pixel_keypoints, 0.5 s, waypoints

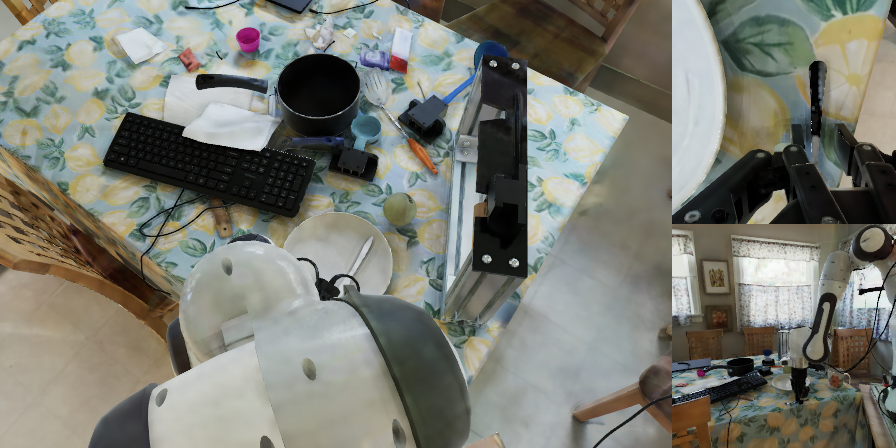R -116 196 972, 0 45 89, -46 79 -40, 24. Camera 971, 0 -45 -89

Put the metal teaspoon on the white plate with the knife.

R430628503445640504431675502
